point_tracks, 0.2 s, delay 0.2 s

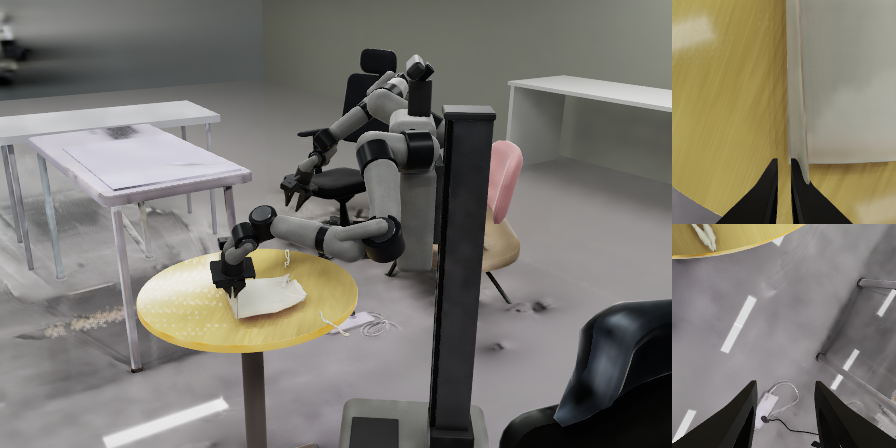R -143 -60 2188, -35 87 35, -84 -45 29, 36. L -257 172 1648, -11 73 67, 96 -10 27, 8. Base. Camera 815, 0 -94 -34
0: (304.8, 173.2, 2.146)
1: (299.7, 209.6, 2.180)
2: (285.7, 202.1, 2.196)
10: (232.6, 259.6, 1.568)
11: (237.9, 292.7, 1.652)
12: (226.7, 294.1, 1.644)
base: (0.000, 0.000, 0.000)

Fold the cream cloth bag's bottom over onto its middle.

0: (304.8, 173.2, 2.146)
1: (299.7, 209.7, 2.180)
2: (285.6, 202.0, 2.196)
10: (214.9, 250.3, 1.603)
11: (224.5, 287.4, 1.674)
12: (214.9, 287.6, 1.674)
